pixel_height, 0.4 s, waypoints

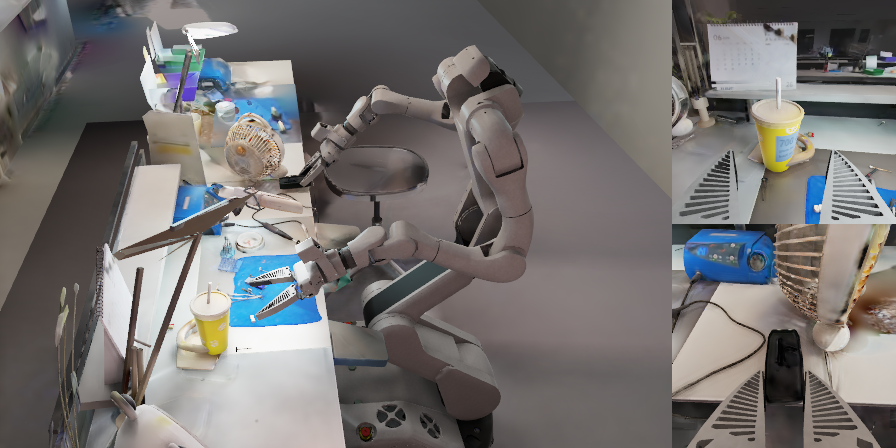R -115 1208 2055, -66 75 -9, -13 1 99, 52. L -201 1113 1289, -91 36 -21, -22 1 97, 119. Camera 1246, 0 56 83, 100 0 0

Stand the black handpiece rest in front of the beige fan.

R301179030500501501494 L251301132500497502501
